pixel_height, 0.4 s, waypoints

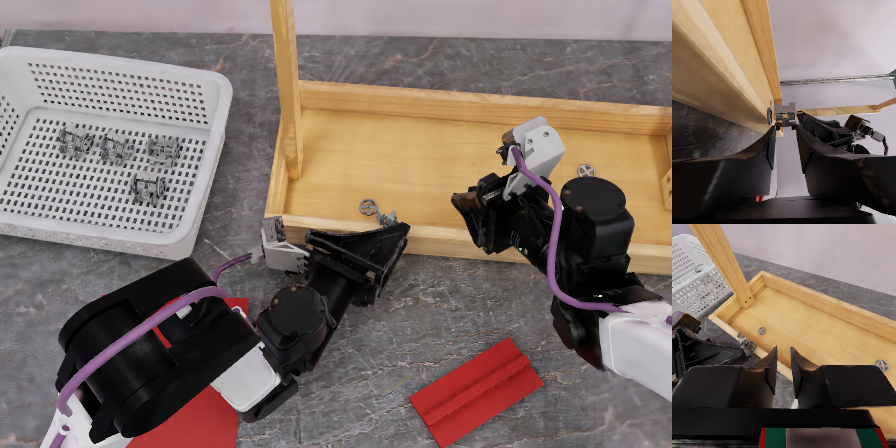R 156 719 425, -50 28 82, 86 6 50, 20. L 69 764 391, 47 2 88, 2 -100 1, 31. Camera 841, 0 88 47, 100 0 0

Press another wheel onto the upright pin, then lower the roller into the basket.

R519196100461515486509 L394237077500500500469
